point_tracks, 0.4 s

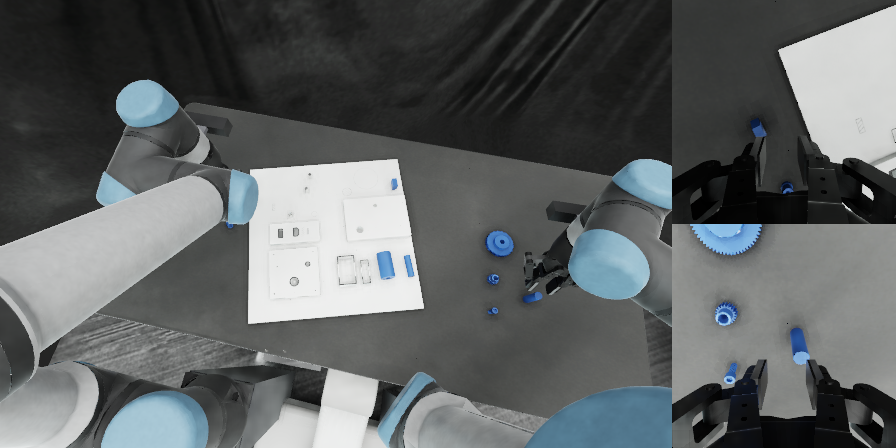R 411 120 668, -1 61 80, 98 17 -11, 31. L -250 -89 767, 11 31 94, 96 21 -19, 26. Camera 758, 0 -37 -93
0: (578.0, 251.9, 0.573)
1: (529.2, 282.1, 0.671)
2: (556.0, 286.9, 0.666)
10: (200.5, 159.2, 0.654)
11: (235.6, 187.1, 0.763)
12: (217.4, 183.2, 0.771)

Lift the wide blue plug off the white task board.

0: (574.3, 242.2, 0.577)
1: (526.4, 274.1, 0.675)
2: (552.9, 278.4, 0.670)
10: (199.8, 159.1, 0.653)
11: (235.2, 187.0, 0.762)
12: (217.1, 183.1, 0.770)
